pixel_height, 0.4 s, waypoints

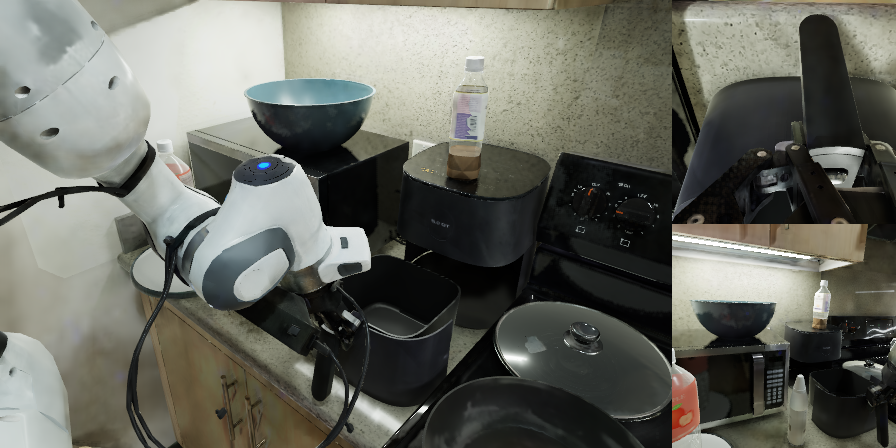R 3 499 569, 24 93 26, -75 1 66, 34. Camera 618, 0 46 89, 100 0 0

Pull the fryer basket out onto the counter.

R329329127503499498466
